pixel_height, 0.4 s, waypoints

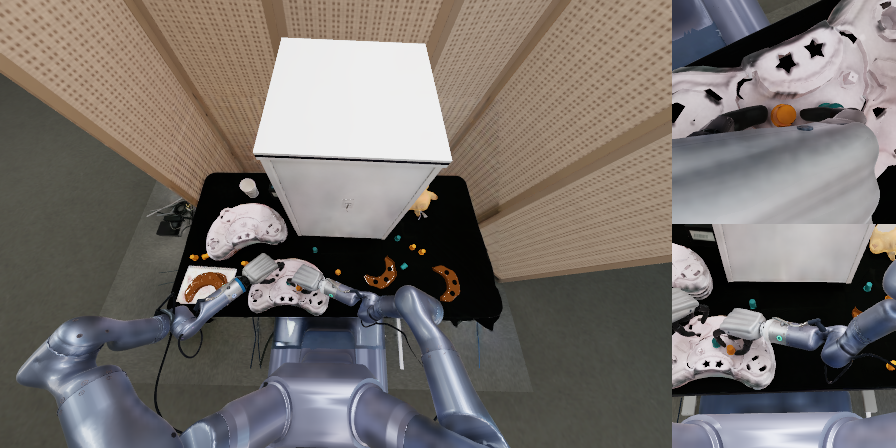R -137 852 62, -36 86 -36, -85 -14 51, 31, tips 6 100 111, -7 128 139, -14 88 86, -30 82 72, -47 87 67. L -221 813 109, 29 94 -18, 52 0 86, 33, tips -14 105 115, -4 132 140, 8 84 88, 24 83 75, 41 91 65. Camera 901, 2 93 37, 100 -2 0

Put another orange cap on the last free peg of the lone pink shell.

R299287072500501500508i500501500 L277275089500500500506i500500500
